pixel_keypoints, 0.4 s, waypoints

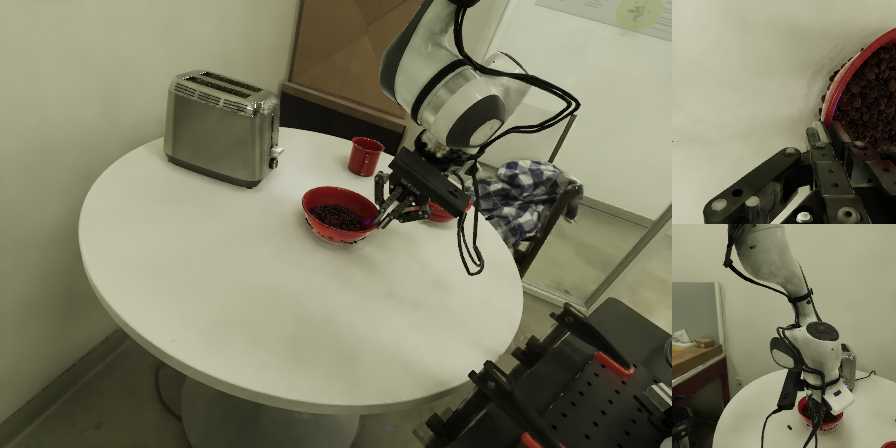R 85 -5 720, -51 64 57, -79 -61 -1, 7. Camera 433, 23 -80 -55

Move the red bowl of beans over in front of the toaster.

R581431497553509497534486498
